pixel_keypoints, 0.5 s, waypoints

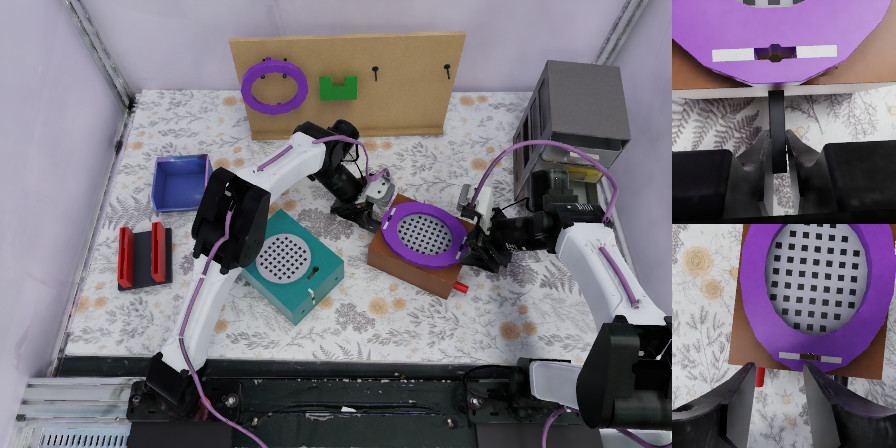R 240 49 930, -70 10 70, 35 -81 47, 36. L 67 -5 1070, 67 62 40, -45 77 -44, 10. Camera 972, -2 -50 -87

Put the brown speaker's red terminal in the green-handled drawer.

R692533500626557501633523498 L470436505510492510512481506
